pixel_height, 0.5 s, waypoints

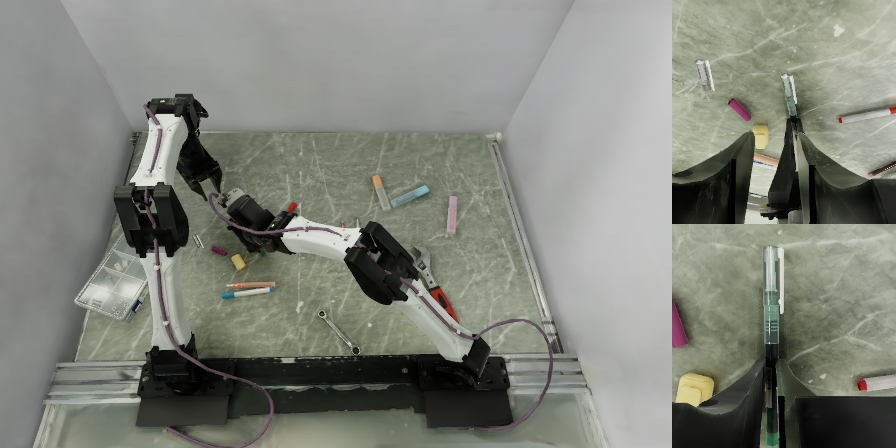R -199 947 525, -50 72 48, 69 -1 73, 9. L -289 842 604, 0 100 4, 79 -2 61, 32. Camera 968, 3 85 52, 100 -3 0

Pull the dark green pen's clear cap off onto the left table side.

R245225096500501502491 L225196121497496499501
